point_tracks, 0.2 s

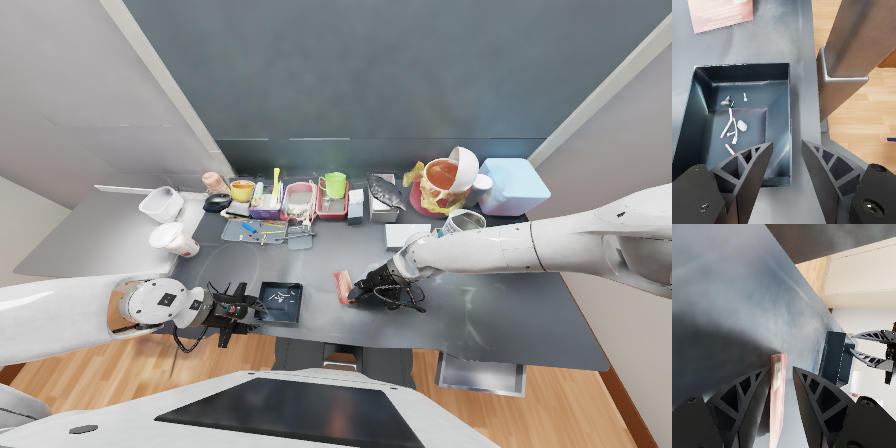R 48 215 571, -69 58 43, -64 -23 -73, 20. L -213 270 541, 54 47 70, -7 85 -52, 38. Camera 630, -5 -53 -84
0: (383.4, 276.7, 0.520)
1: (355.6, 294.5, 0.586)
2: (347.8, 295.1, 0.557)
10: (221.7, 311.5, 0.457)
11: (259.1, 329.2, 0.526)
12: (264.6, 306.8, 0.556)

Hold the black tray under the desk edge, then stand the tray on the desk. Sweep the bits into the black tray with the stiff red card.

0: (389.9, 274.0, 0.518)
1: (361.6, 292.1, 0.586)
2: (353.7, 292.6, 0.555)
10: (209.2, 310.7, 0.436)
11: (249.6, 329.9, 0.504)
12: (256.2, 305.6, 0.536)
